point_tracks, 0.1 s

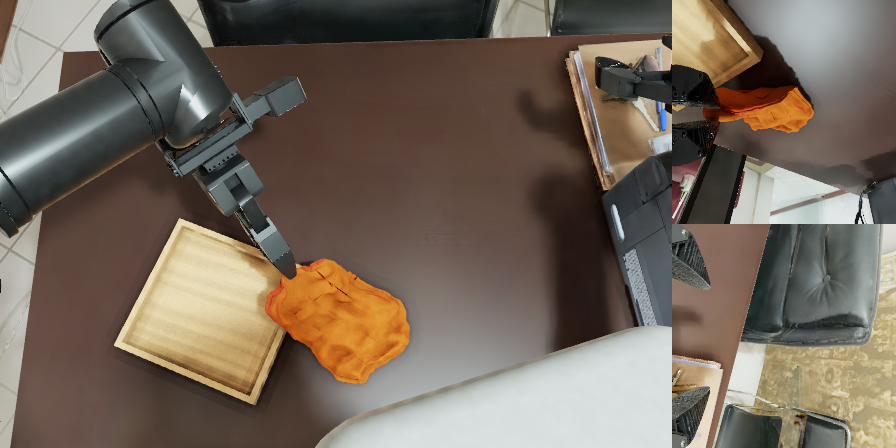R 373 -226 753, -27 -52 81, 94 -31 11, 92. L -63 57 744, 45 77 45, 42 26 -87, 10. Camera 831, 0 -33 -94
0: (697.9, 78.4, 0.656)
1: (586.9, 60.5, 0.746)
2: (664.6, 36.1, 0.759)
10: (236.5, 194.2, 0.690)
11: (290.7, 272.9, 0.731)
12: (282.5, 265.1, 0.758)

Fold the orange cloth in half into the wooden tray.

10: (219.5, 202.4, 0.687)
11: (278.6, 276.3, 0.733)
12: (272.8, 271.6, 0.750)
